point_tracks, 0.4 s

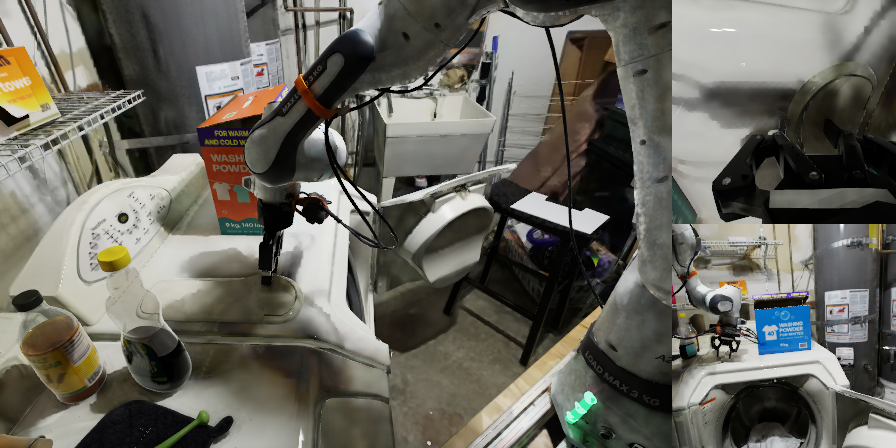R -139 106 733, -14 95 29, -2 29 -96, 51. Camera 505, -2 -84 -54
0: (274.7, 220.5, 0.698)
1: (272.9, 268.0, 0.767)
2: (266.0, 282.7, 0.699)

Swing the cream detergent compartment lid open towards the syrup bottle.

0: (273.1, 226.6, 0.672)
1: (272.5, 275.1, 0.742)
2: (265.3, 291.0, 0.675)
